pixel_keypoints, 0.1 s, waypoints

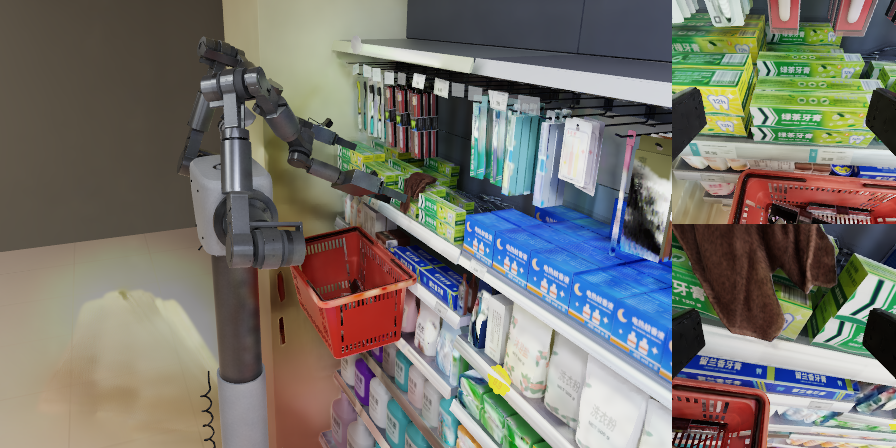R 172 -76 1750, 89 32 33, 35 0 -94, 94. L 31 -268 1965, 82 25 51, 43 32 -85, 94. Camera 597, 0 -94 -34

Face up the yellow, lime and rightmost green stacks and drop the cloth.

R519445513546467511563462511 L479362500517385500502375500
